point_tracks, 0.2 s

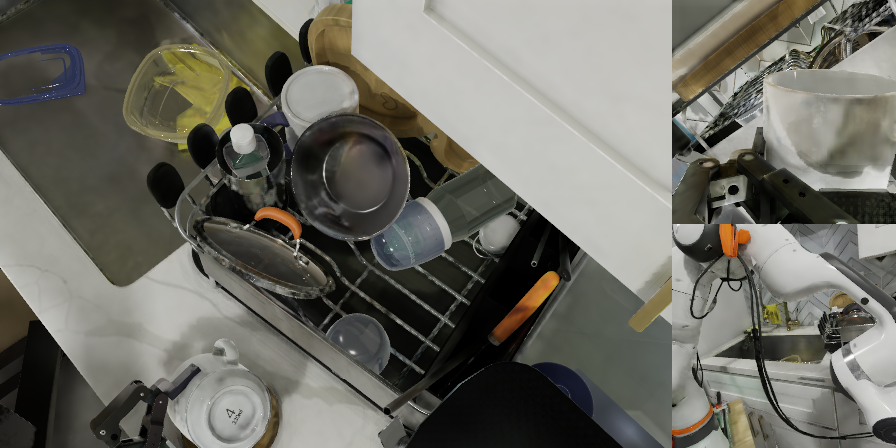R -104 166 695, 68 -64 34, -58 -77 -29, 80. Camera 780, 0 -46 -89
0: (125.2, 498.8, 0.654)
1: (257.4, 436.9, 0.710)
2: (191.2, 362.5, 0.681)

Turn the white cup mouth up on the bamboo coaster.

0: (118.1, 492.9, 0.645)
1: (232.9, 410.2, 0.706)
2: (206.1, 376.2, 0.665)
